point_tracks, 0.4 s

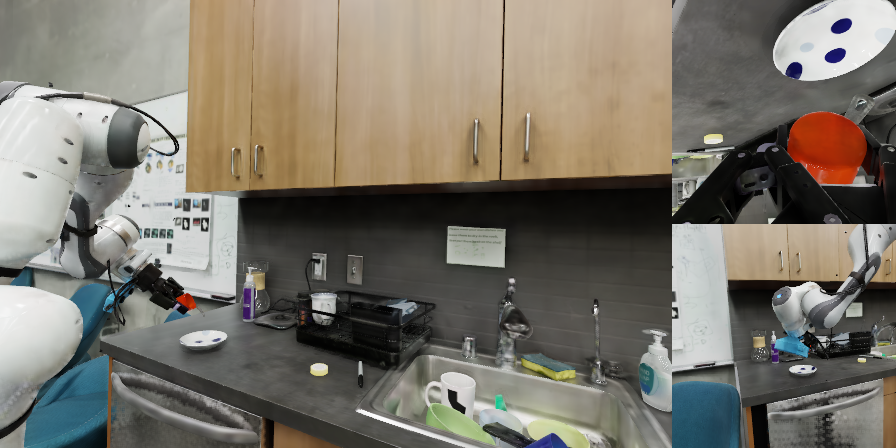R -445 245 981, 70 67 26, -19 -18 97, 51. Camera 517, 2 -100 0
0: (152.4, 281.4, 0.950)
1: (183.4, 311.7, 0.947)
2: (189.3, 301.6, 1.016)

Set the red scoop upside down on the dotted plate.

0: (153.2, 280.9, 0.960)
1: (185.8, 307.6, 0.978)
2: (188.3, 303.3, 1.007)
